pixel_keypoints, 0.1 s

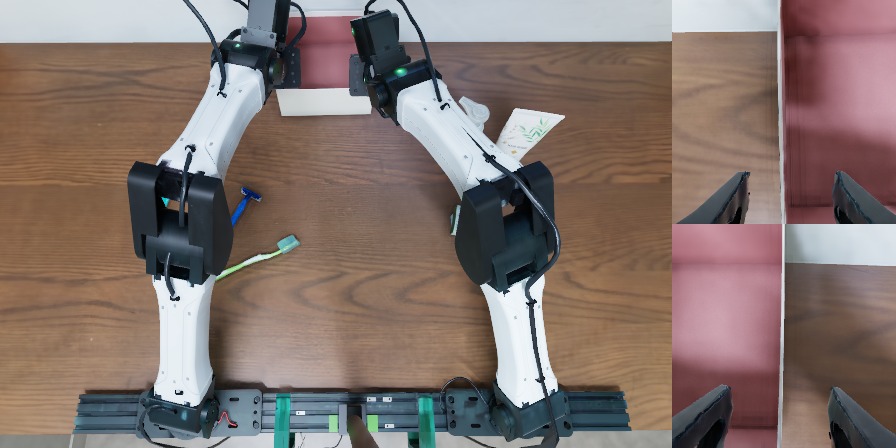R 73 -290 810, -1 -44 90, 100 -2 1, 44. L -112 -293 807, -2 -34 94, 100 -1 2, 41. Camera 788, 0 -32 -95

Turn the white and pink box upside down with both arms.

R543280518519269515555268515 L434268522458268519424268518
